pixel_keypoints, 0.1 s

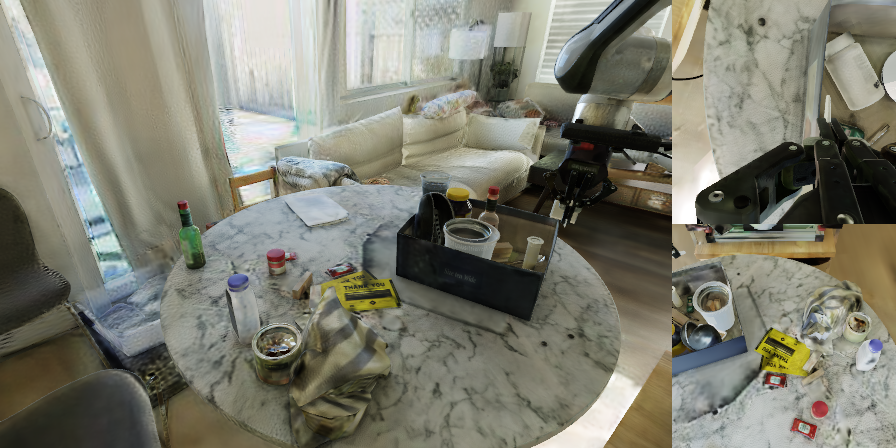R 464 -12 759, -17 95 24, -86 -27 44, 4. Camera 526, -2 -89 -46

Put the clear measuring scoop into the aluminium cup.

R728391518718482498709480494
